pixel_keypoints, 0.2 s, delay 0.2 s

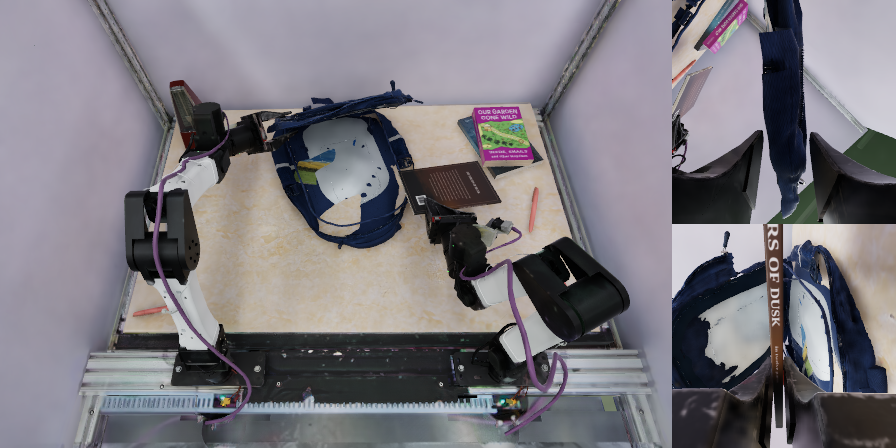R 224 -46 966, 0 -76 65, 3 65 76, 7. L -113 -232 954, 76 -41 50, -28 -91 -31, 40. Camera 956, -3 -48 -88

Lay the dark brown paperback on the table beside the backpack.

R612534497610473503608482496 L407375500450341504454362496
